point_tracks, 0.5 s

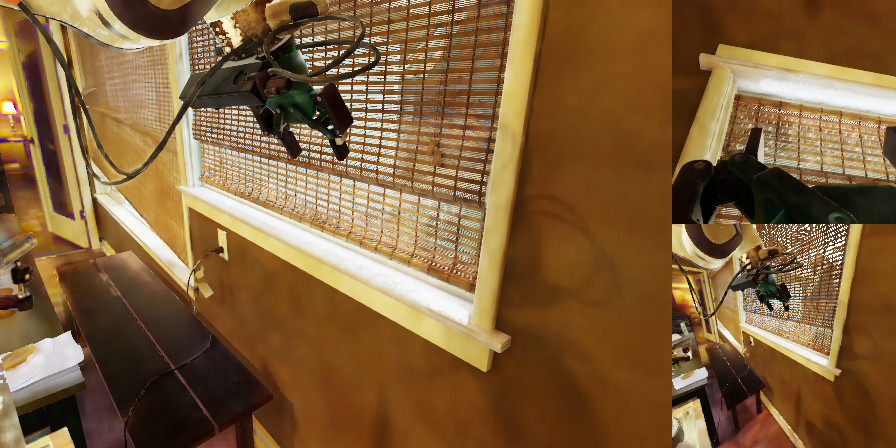R -23 -97 571, 38 69 62, -77 -13 63, 83. Camera 636, 2 -95 -31
0: (281.0, 81.2, 0.497)
1: (348.4, 158.1, 0.539)
2: (294.9, 156.0, 0.604)

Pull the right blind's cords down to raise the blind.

0: (357.6, 33.9, 0.561)
1: (423.6, 90.0, 0.609)
2: (373.3, 90.9, 0.681)
